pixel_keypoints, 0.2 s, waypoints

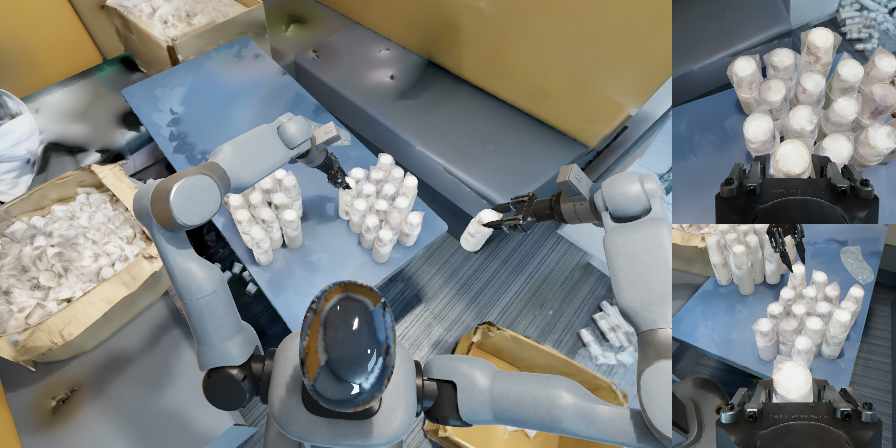R 363 -13 951, -54 12 83, 48 -77 42, 40. L 32 -127 1181, 46 28 84, 29 85 -44, 47. Camera 1170, 1 -47 -88

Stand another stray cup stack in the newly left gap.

R699481500648502503654482497 L492415507514451508508427504
